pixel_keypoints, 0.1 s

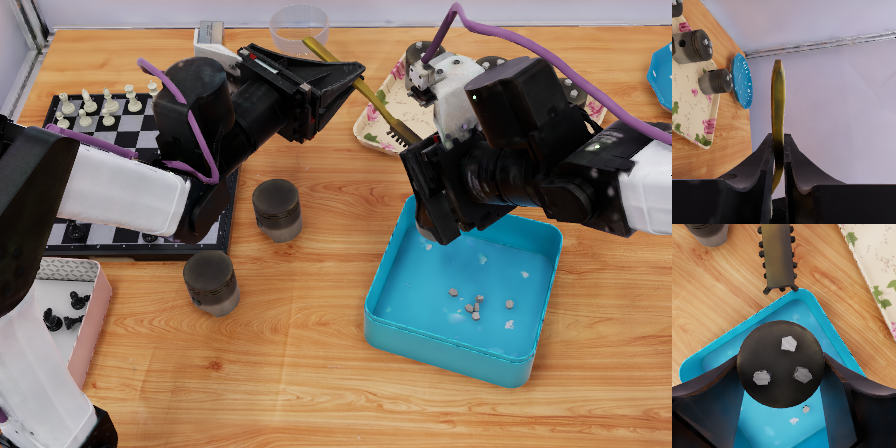R 113 -24 819, -43 -7 90, 80 -50 34, 56. L 12 -161 837, 61 -64 46, 7 -54 -84, 7. Camera 765, -5 -62 -78

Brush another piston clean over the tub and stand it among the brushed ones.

R682475500586487503630445496 L439375498514265501512285494
